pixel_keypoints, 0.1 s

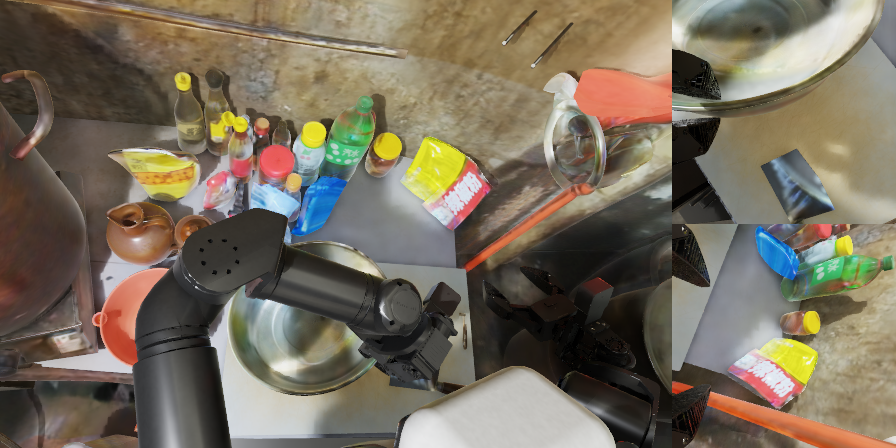R 342 101 915, -39 -52 76, 92 -26 30, 92. L 71 266 869, -23 34 91, 76 64 -5, 17. Camera 1046, 19 -37 -91

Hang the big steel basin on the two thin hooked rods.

L559663452544680459534672458
